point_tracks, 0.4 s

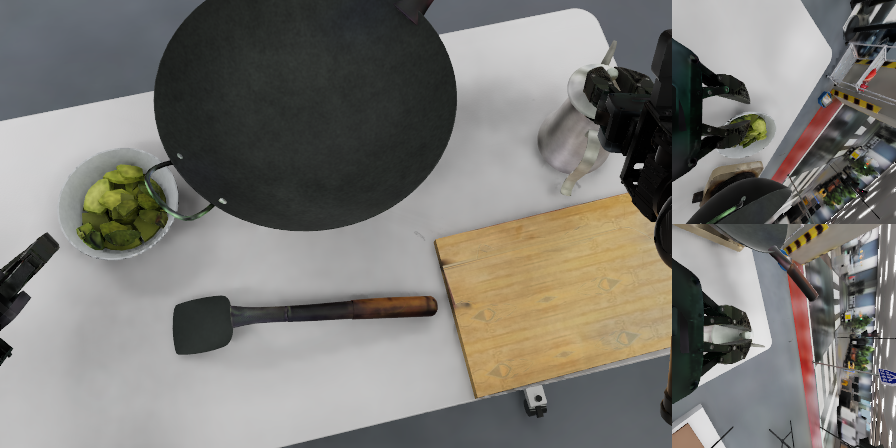R 360 -197 915, 7 -59 81, 100 7 -3, 16. L -400 32 939, 7 -48 87, 78 -52 -35, 35. Camera 998, 0 -34 -94
0: (634.6, 116.7, 0.818)
1: (595.5, 73.5, 0.916)
2: (623.2, 75.3, 0.914)
10: (-4.6, 298.4, 0.834)
11: (52.3, 236.9, 0.929)
12: (27.0, 257.6, 0.949)

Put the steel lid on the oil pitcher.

0: (641.3, 120.1, 0.830)
1: (608.3, 77.6, 0.927)
2: (623.5, 78.6, 0.927)
10: (-4.5, 298.2, 0.834)
11: (52.7, 236.6, 0.929)
12: (26.8, 257.8, 0.949)
